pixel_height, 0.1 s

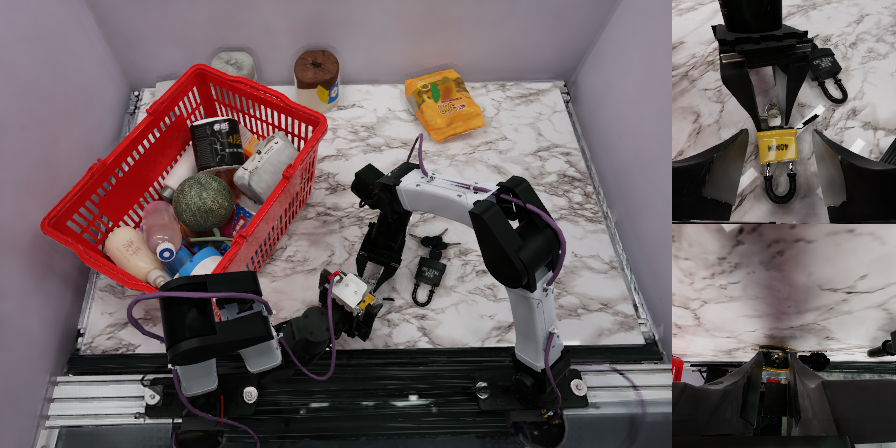R 67 916 379, -19 94 -30, 93 8 -35, 30. L 52 895 342, 65 20 74, 76 -3 -65, 72. Camera 938, 0 87 49, 100 0 0

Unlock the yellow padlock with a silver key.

R375277033499501497501 L362295035499499506504
